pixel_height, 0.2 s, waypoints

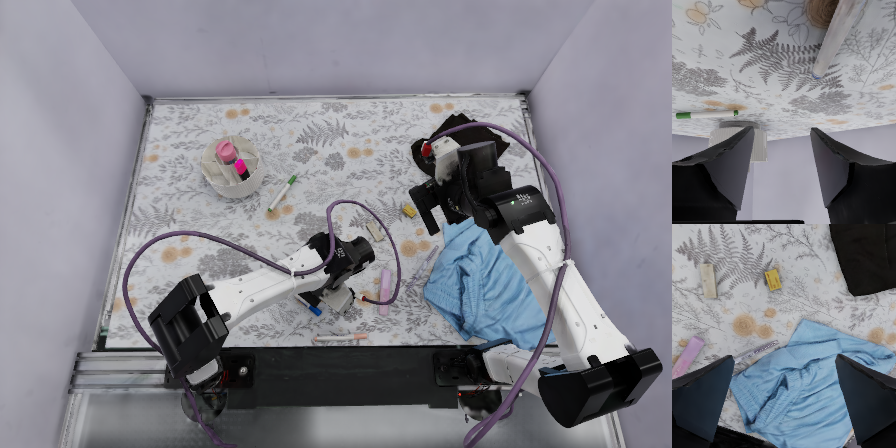R 220 705 318, -19 82 53, 86 -12 50, 93. L -104 815 222, -31 93 21, -58 -1 -81, 54. Camera 896, -1 93 37, 100 1 0

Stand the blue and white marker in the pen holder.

R444206191500500500500 L302282072491501486501
